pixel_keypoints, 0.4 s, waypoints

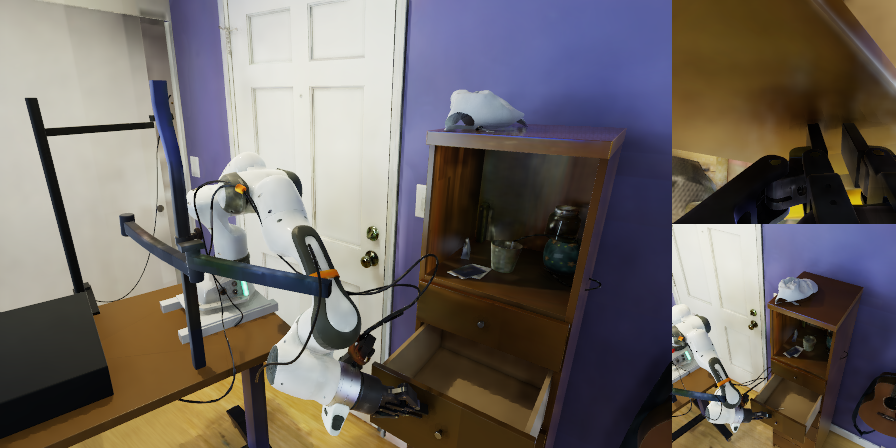R 179 400 833, 88 39 27, 47 -64 -61, 17. Camera 77, 0 -95 -31

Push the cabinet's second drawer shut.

R551738554591755559599747566
